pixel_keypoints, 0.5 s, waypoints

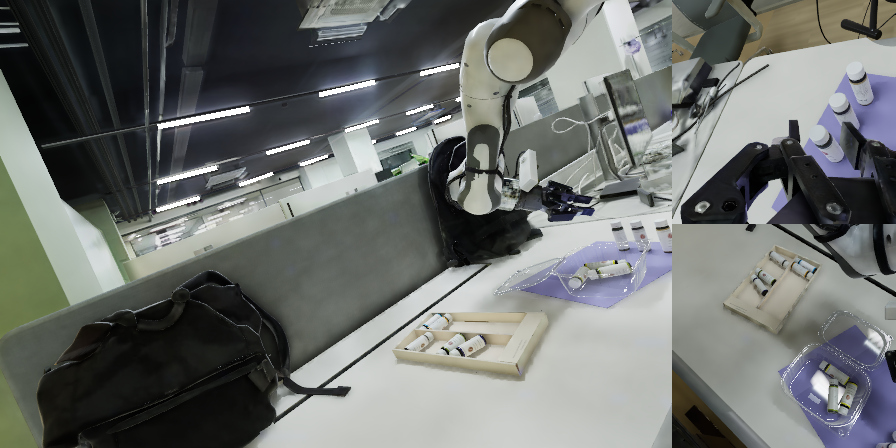R 647 -47 854, 94 18 -29, -33 71 -62, 35. Camera 391, -38 -93 -6

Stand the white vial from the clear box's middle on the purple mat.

R700443437755456420740491484
